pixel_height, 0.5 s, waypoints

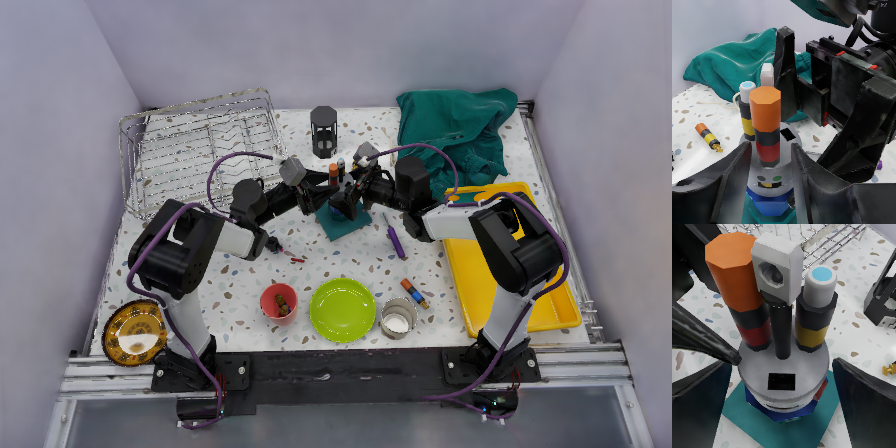R 6 835 566, -86 19 47, 48 1 88, 83. L -15 793 552, 86 -11 50, 50 0 -87, 30. Camera 961, 0 87 49, 100 0 0

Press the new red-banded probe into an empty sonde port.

R345188130502500501503 L328181176503500499502
